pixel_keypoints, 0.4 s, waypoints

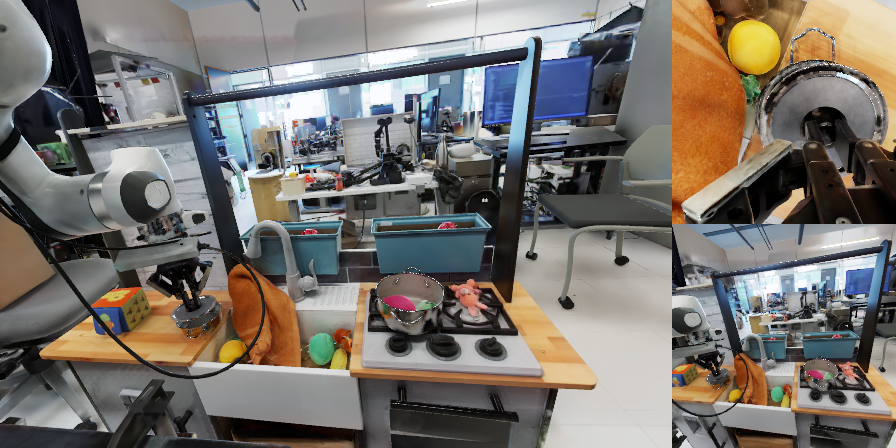R -334 179 628, 12 93 35, -95 21 -22, 18. Camera 423, -11 -93 -35

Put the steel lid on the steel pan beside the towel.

R345554512365619509356622514
